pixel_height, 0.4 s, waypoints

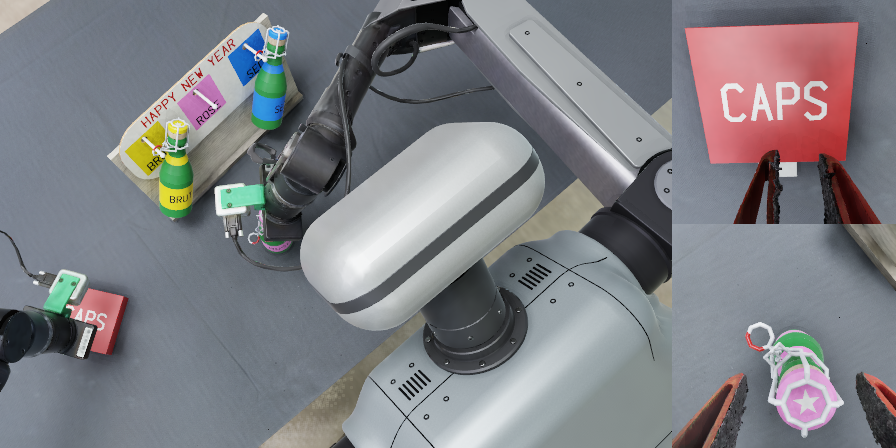R -96 900 233, -34 94 -4, -10 0 100, 56. L -403 993 68, 2 100 8, 96 0 -27, 20. Camera 1064, 0 97 24, 100 0 0

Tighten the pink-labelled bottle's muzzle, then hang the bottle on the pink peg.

R267210199490488513522 L110321079532468484502
